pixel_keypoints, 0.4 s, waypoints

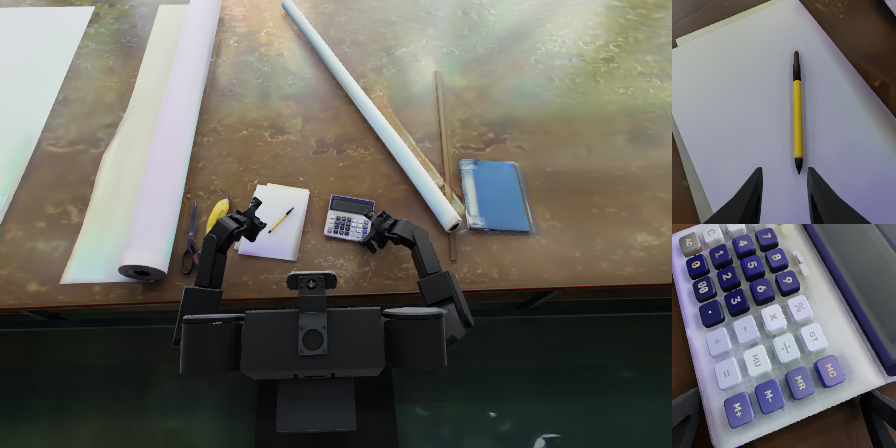R 112 28 1347, -58 2 81, 53 -75 40, 98. L -257 -3 1288, 40 -11 91, 78 55 -28, 28. Camera 1213, 1 -48 -88

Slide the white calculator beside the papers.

R543503507511528500526485506 L403505500432506499419492501
